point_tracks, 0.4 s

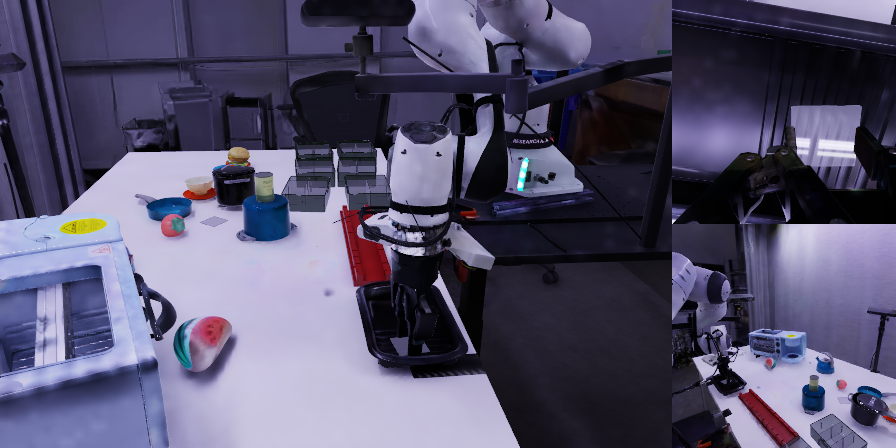R 118 188 911, -1 93 38, 24 37 -90, 48. Camera 534, 0 -92 -38
0: (414.1, 274.0, 0.866)
1: (402.0, 329.4, 0.942)
2: (417.2, 352.9, 0.881)

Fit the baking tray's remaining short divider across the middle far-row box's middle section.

0: (415.1, 250.2, 0.858)
1: (404.3, 309.6, 0.929)
2: (416.6, 327.7, 0.879)
